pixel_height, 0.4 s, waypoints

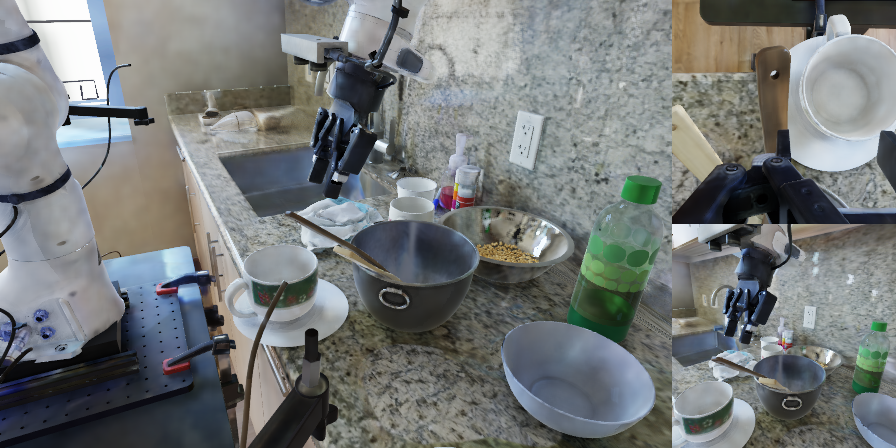R -18 224 573, -34 93 -14, -39 0 92, 55. Camera 631, 0 45 89, 100 0 0

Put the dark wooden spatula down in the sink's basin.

R357198392495499512499
